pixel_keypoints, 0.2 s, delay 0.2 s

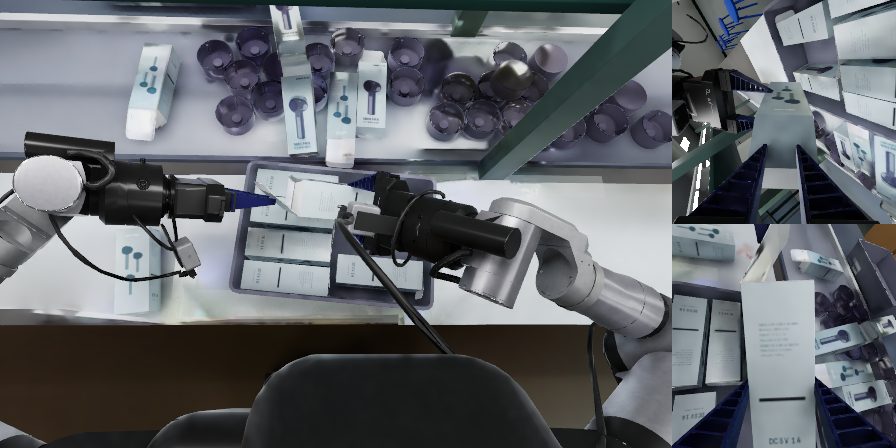R 22 -35 674, -68 -22 70, 17 -97 -14, 61. L -113 -37 632, 86 7 50, -48 -20 85, 31. Camera 884, 3 -25 -97

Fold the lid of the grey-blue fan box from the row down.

R568492500509502499517437500 L373430516442443511452447519
